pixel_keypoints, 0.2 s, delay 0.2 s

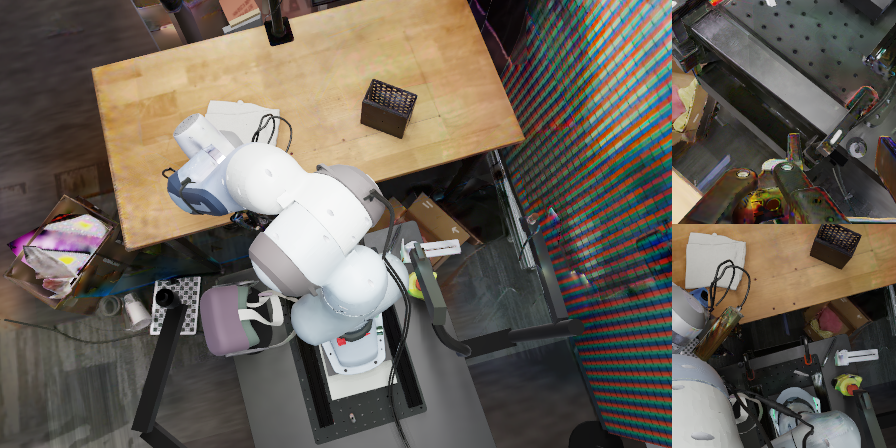R -168 -5 1319, 42 60 68, -59 75 -30, 49. Camera 1422, 0 -26 -97

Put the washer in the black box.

R390479538429501529418531530
